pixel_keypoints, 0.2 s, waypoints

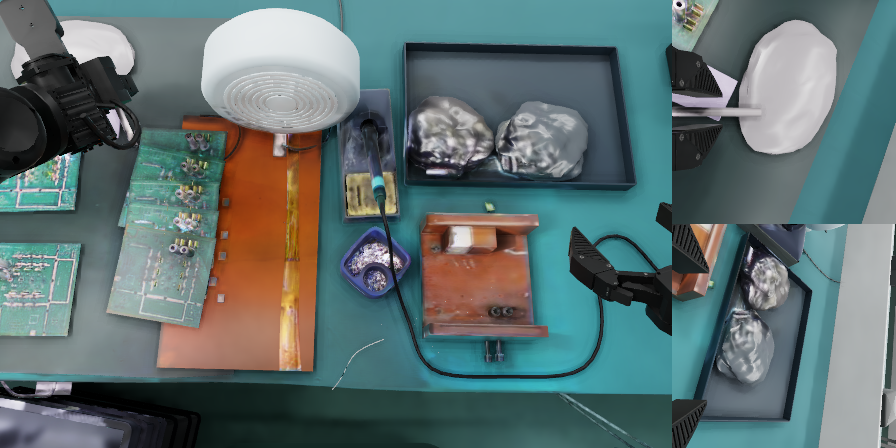R 329 -10 665, -23 -57 79, 96 -26 9, 108. L -327 -184 793, -23 -18 96, 90 -42 13, 26. Camera 753, 1 -28 -96

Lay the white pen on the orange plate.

L261305506293301505260322505
